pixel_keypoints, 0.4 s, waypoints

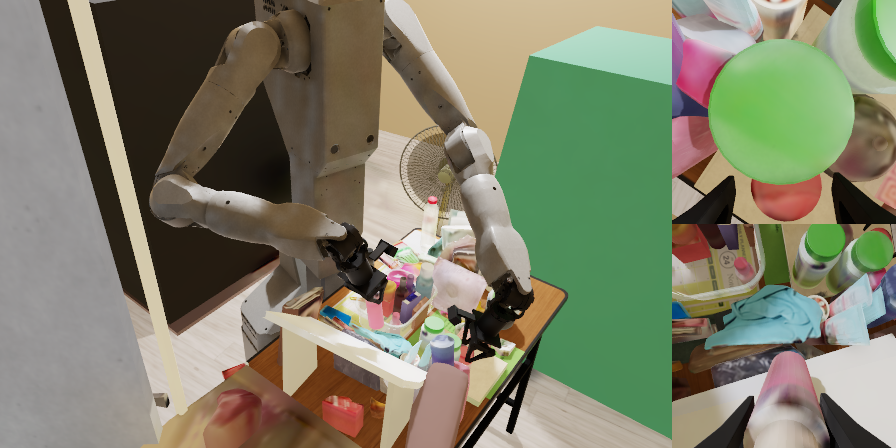R 87 171 1300, 35 63 70, 64 39 -66, 38. L 335 320 1400, -39 74 55, 10 -56 82, 57. Base. Camera 1165, 0 -83 -57

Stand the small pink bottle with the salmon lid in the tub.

R521564500531601497543614503 L656647506628677504631707508 B500500500
